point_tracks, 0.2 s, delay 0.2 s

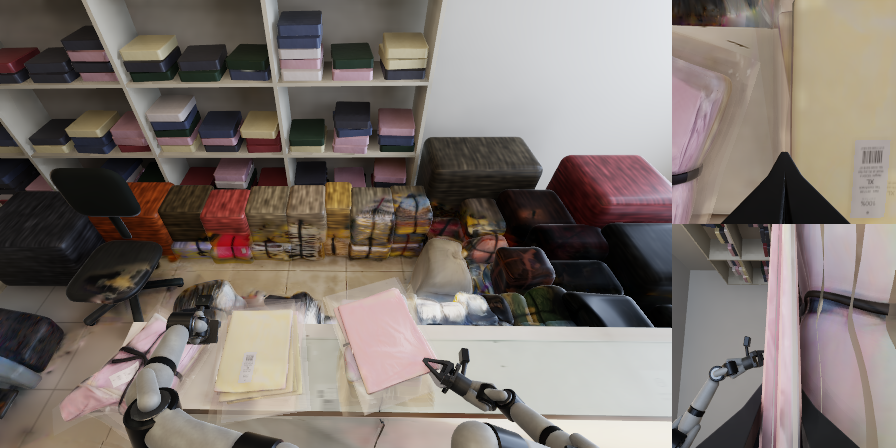R 282 434 1071, -81 -42 40, 0 69 72, 15. L -398 353 1090, 2 40 92, 100 -1 -2, 0. Camera 1212, -2 -71 -71
0: (462.9, 386.1, 1.023)
1: (427.2, 360.3, 1.059)
2: (425.0, 364.7, 1.084)
10: (196.3, 330.5, 0.980)
11: (214.3, 334.6, 1.090)
12: (208.1, 334.7, 1.091)

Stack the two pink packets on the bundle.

0: (463.3, 386.3, 1.022)
1: (428.4, 358.5, 1.050)
2: (424.8, 366.3, 1.093)
10: (196.3, 330.5, 0.980)
11: (214.3, 334.6, 1.090)
12: (208.0, 334.7, 1.091)
